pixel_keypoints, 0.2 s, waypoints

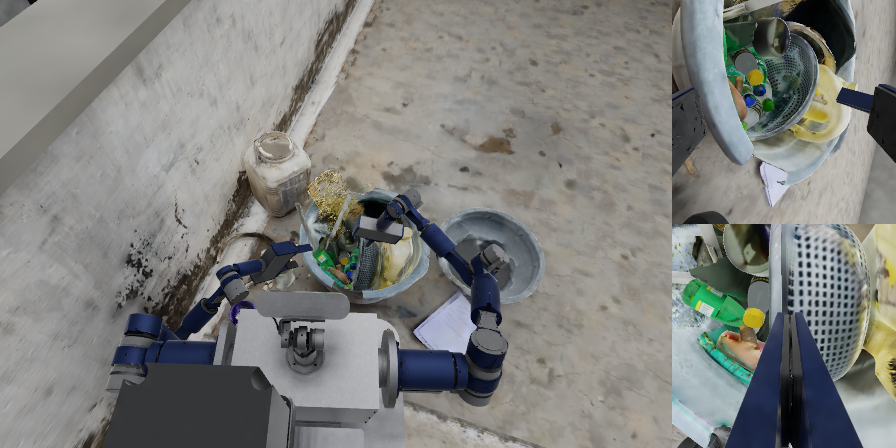R 116 67 1409, -18 36 92, 97 21 11, 0. L -119 109 1317, 63 -9 78, 56 -64 -53, 86. Camera 1554, 2 -53 -85

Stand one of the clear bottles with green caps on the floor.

R540512501526527501535529502 L439557500474533498457562502
